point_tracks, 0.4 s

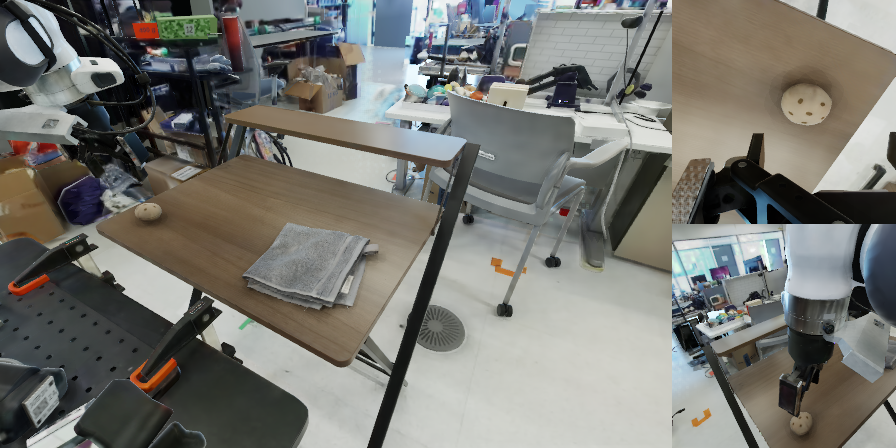R -416 -90 638, 4 67 74, -99 -8 13, 88. Camera 393, -2 -82 -57
0: (84.9, 122.2, 0.549)
1: (147.6, 179.5, 0.631)
2: (97.5, 175.9, 0.645)

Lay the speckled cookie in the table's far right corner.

0: (90.3, 125.8, 0.557)
1: (151.7, 182.6, 0.637)
2: (102.1, 179.3, 0.652)
